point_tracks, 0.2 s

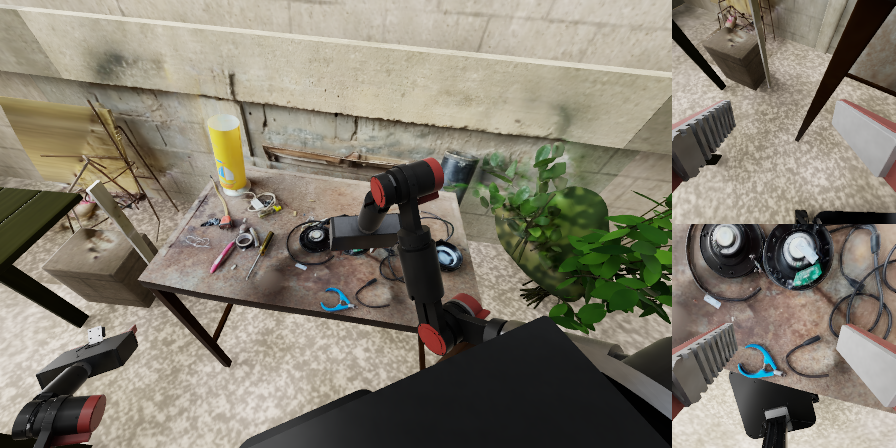R 52 62 675, -6 38 92, 99 -6 9, 70. L -573 290 711, -30 -7 95, 93 -26 28, 70. Base. Head -20 48. Camera 684, 2 -68 -74
0: (364.4, 232.0, 0.564)
1: (338.8, 250.4, 0.671)
2: (374.7, 248.0, 0.679)
10: (91.0, 360.3, 0.597)
11: (135.9, 329.1, 0.723)
12: (96.1, 341.8, 0.698)
base: (0.000, 0.000, 0.000)
head: (-0.349, 0.837)

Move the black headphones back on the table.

0: (364.4, 231.9, 0.564)
1: (338.8, 250.3, 0.671)
2: (374.7, 248.0, 0.679)
base: (0.010, 0.000, 0.013)
head: (-0.348, 0.836)
